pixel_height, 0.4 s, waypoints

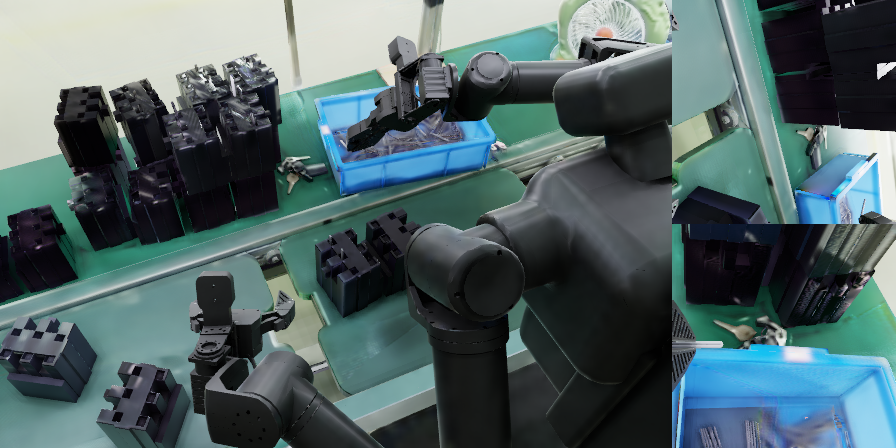R 32 863 914, -57 80 22, 82 52 25, 5. L -153 871 549, 1 57 82, 100 -2 1, 108. Camera 1031, 0 78 63, 100 0 0

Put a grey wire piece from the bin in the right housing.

R356157190441536518495
